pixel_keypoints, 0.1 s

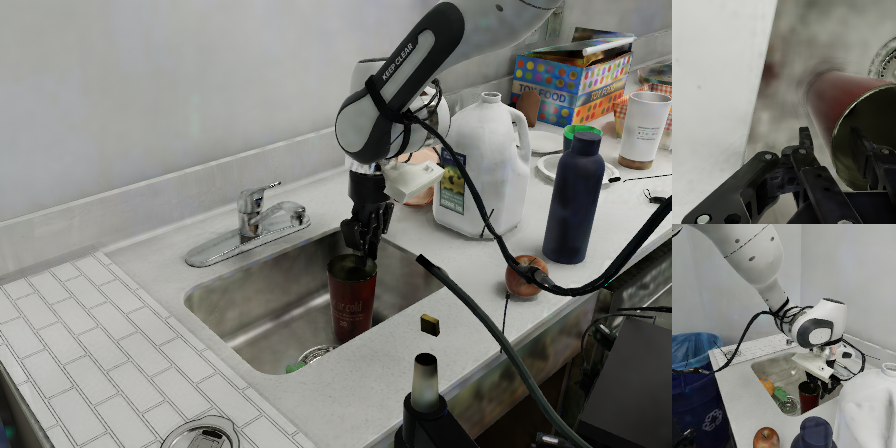R 53 59 1082, -3 91 41, -58 32 -75, 32. Camera 550, 0 -88 -47

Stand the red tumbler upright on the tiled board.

R532461503536546502522560505
